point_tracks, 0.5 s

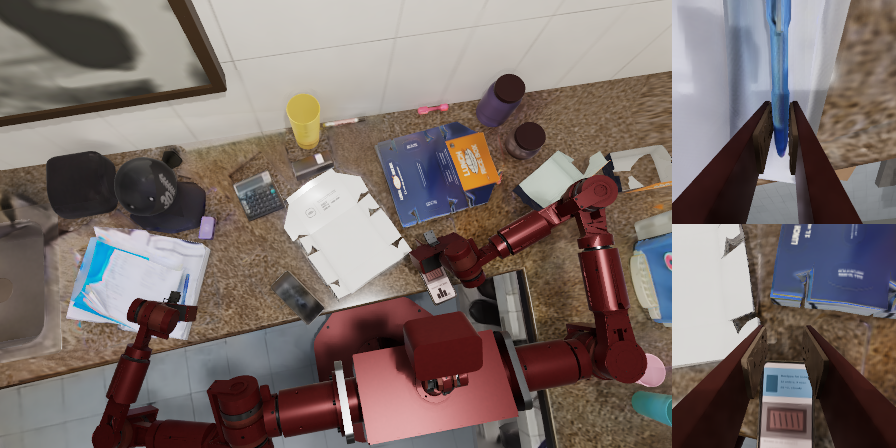R 259 51 1276, -21 -26 94, 91 -40 10, 26. L -463 259 1291, 1 20 98, 99 11 -3, 10. Camera 1345, 0 -22 -98
0: (441.8, 254.6, 1.163)
1: (416.9, 244.4, 1.274)
2: (430.7, 238.2, 1.278)
10: (164.9, 310.7, 1.173)
11: (185.8, 311.4, 1.290)
12: (175.8, 310.2, 1.291)

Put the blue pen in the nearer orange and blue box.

0: (442.2, 255.3, 1.167)
1: (417.4, 245.1, 1.278)
2: (431.2, 238.9, 1.282)
10: (162.0, 306.3, 1.093)
11: (182.7, 307.1, 1.211)
12: (175.7, 306.2, 1.211)
